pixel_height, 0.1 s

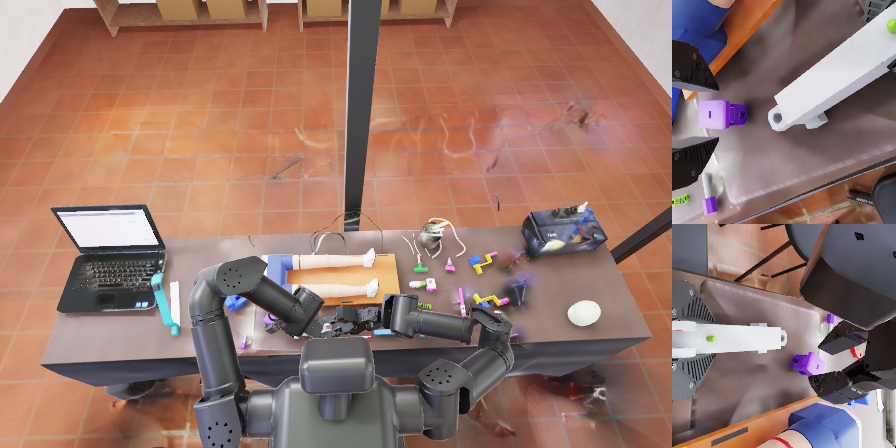R -58 1310 375, -76 65 -4, -4 1 100, 26. L -226 1277 406, -45 86 24, -47 1 -88, 44. Camera 1339, 0 84 54, 100 0 0

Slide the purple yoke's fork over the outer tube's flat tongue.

R320331029500500500489 L272320053499499500497
